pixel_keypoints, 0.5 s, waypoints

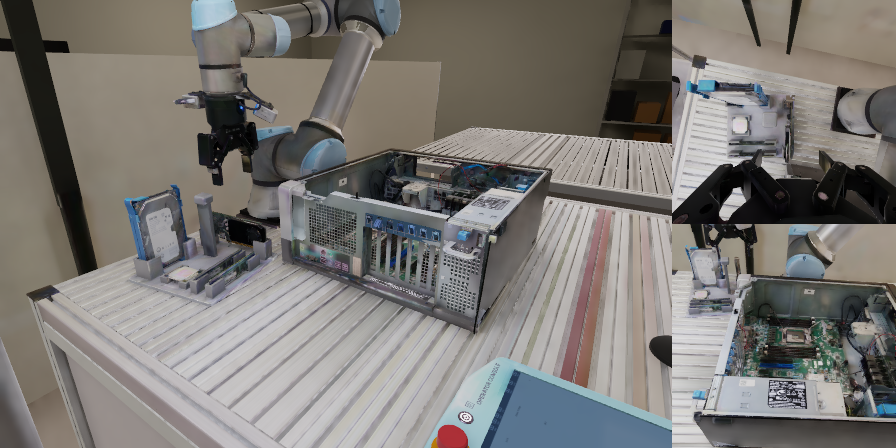R -210 -92 805, 0 91 42, 43 -38 82, 89. Camera 388, 0 -93 -37

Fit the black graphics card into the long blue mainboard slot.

R396398542386494541417466538
